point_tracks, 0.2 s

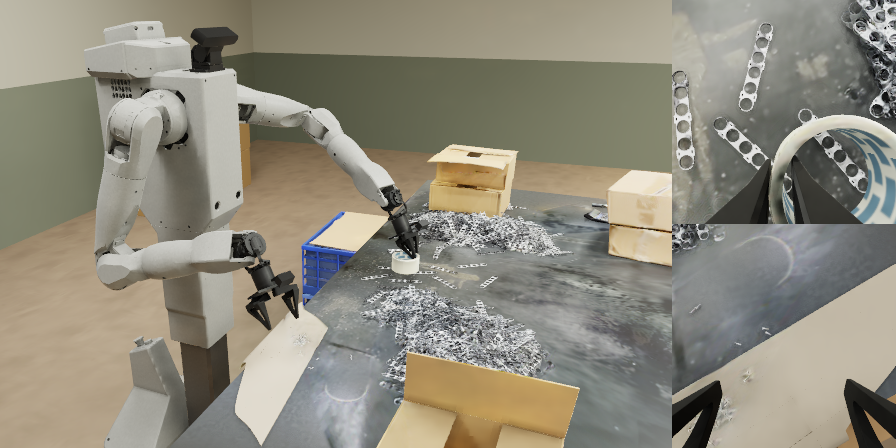R -141 251 1558, 42 90 -15, -73 24 -64, 89. L 274 111 2079, 38 92 -8, -71 24 -67, 15. Base. Camera 893, 0 -94 -34
0: (263.7, 278.1, 1.575)
1: (298.4, 312.8, 1.592)
2: (265.3, 327.2, 1.523)
10: (401.0, 224.0, 2.088)
11: (411.3, 257.1, 2.067)
12: (417.5, 254.4, 2.090)
base: (0.000, 0.000, 0.000)

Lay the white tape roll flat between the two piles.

0: (263.7, 278.1, 1.575)
1: (298.4, 312.8, 1.593)
2: (265.3, 327.2, 1.523)
10: (402.9, 222.9, 2.107)
11: (414.7, 255.0, 2.091)
12: (418.1, 253.4, 2.105)
